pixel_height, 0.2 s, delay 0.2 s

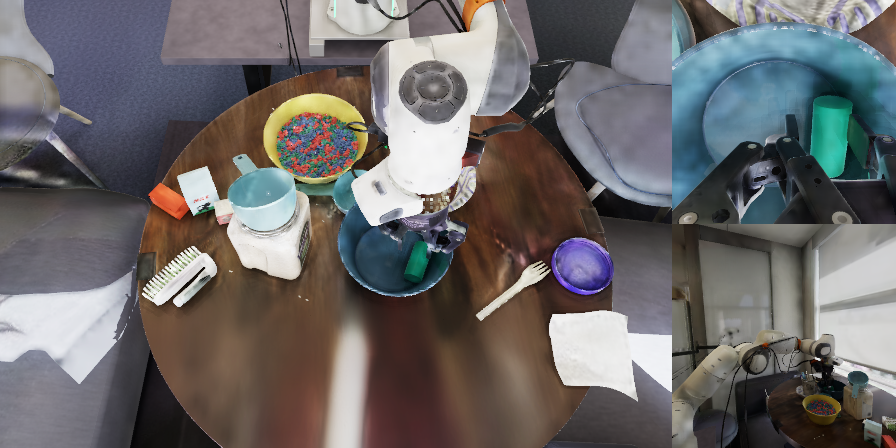R 123 758 342, 7 100 -5, 92 -9 -37, 42. Camera 798, 0 89 45, 100 0 0

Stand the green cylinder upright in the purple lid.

R410249024498498499501
